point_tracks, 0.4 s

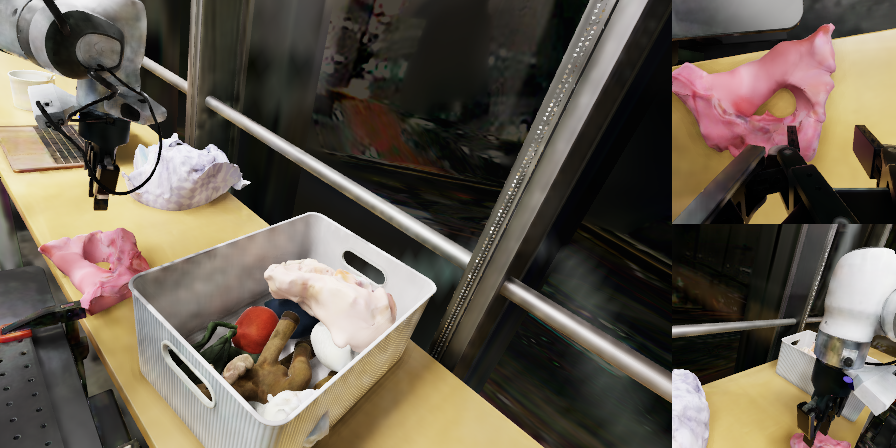R -430 -47 734, -32 86 40, -57 -51 65, 46. Camera 538, 22 -85 -48
0: (104.1, 135.2, 0.686)
1: (101.4, 206.9, 0.712)
2: (94.5, 189.9, 0.755)

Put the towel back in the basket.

0: (99.3, 173.8, 0.717)
1: (98.2, 241.7, 0.742)
2: (90.0, 224.2, 0.784)
